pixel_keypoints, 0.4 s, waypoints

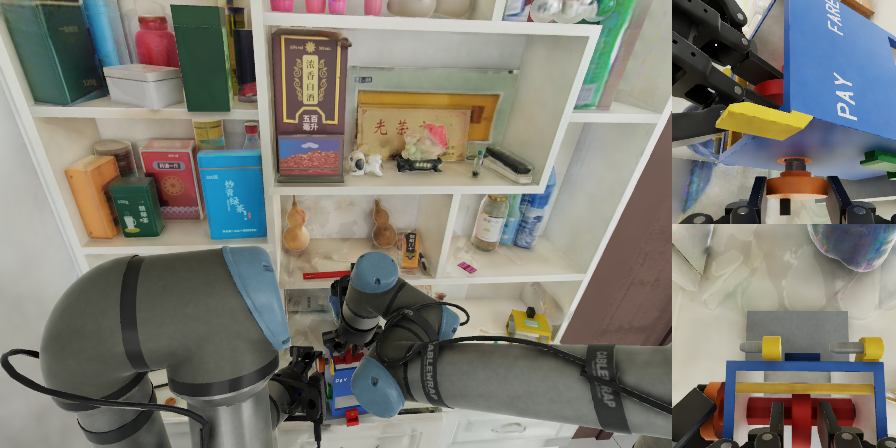R 28 292 825, -12 68 72, 98 -5 21, 26. L -42 319 821, 42 -2 91, 8 100 -1, 42. Camera 817, 3 -87 -50

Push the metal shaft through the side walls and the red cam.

R520653500500691499523688501 L456741501484715501484701501
